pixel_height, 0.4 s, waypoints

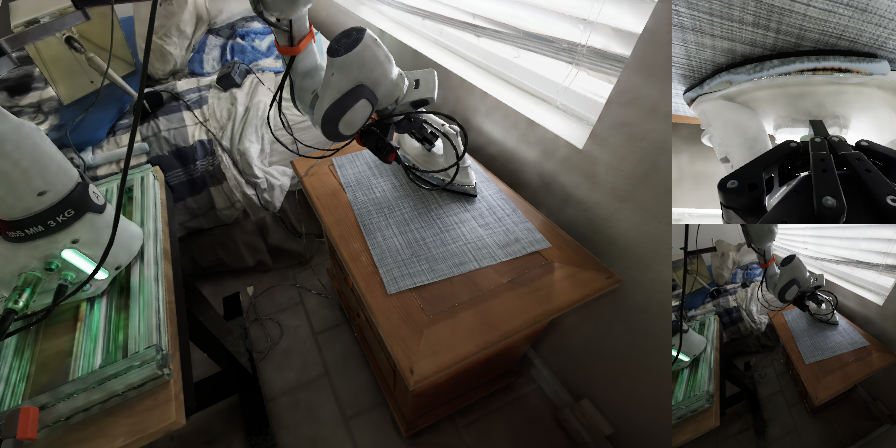R 161 474 656, 50 82 27, -49 1 87, 0. Camera 815, -9 74 67, 99 12 0

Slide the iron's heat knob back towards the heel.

R427145342501502500499
